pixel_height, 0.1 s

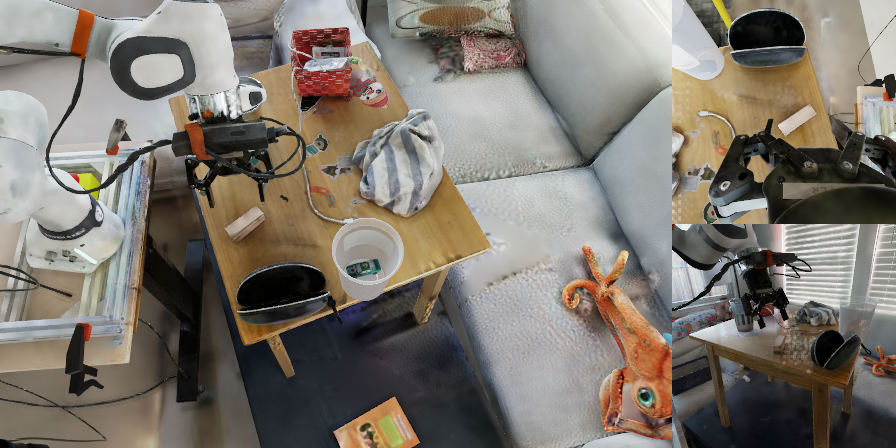R -182 757 427, 8 87 -48, -99 1 -13, 88. Camera 838, 0 89 45, 100 0 0

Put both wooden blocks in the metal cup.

R251199074482558503500
